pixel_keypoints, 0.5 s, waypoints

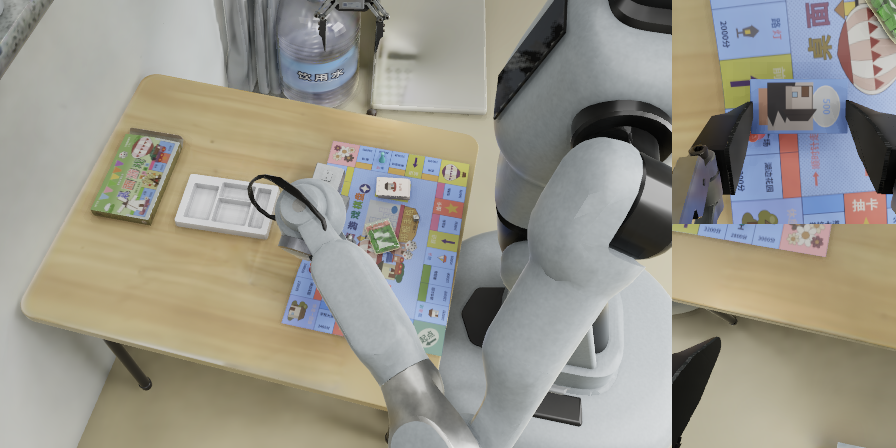R 29 -341 1324, -2 88 48, -100 -4 3, 98. L -9 50 1192, 10 22 97, 95 25 -16, 55. Camera 1101, -1 -52 -86

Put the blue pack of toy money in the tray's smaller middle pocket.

R516150500544244500485242500 L453478511481506511447494509
